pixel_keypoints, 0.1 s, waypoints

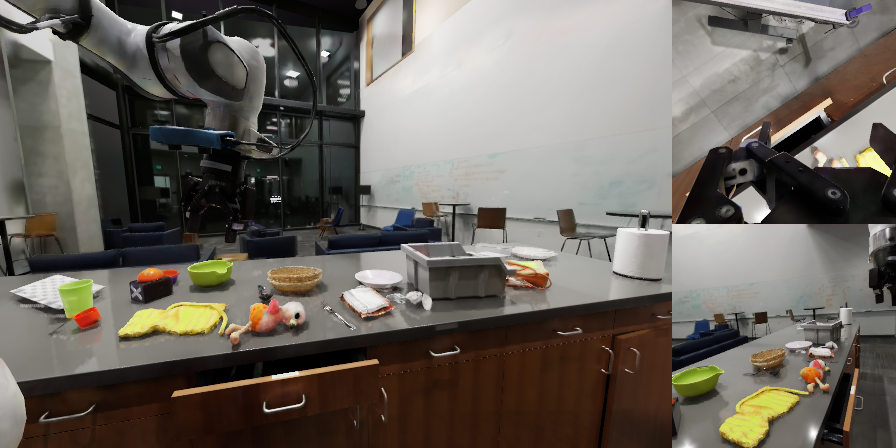R -231 26 463, -19 98 1, -92 -19 34, 88. Camera 416, -1 -99 -12

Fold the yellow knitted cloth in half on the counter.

R393432560
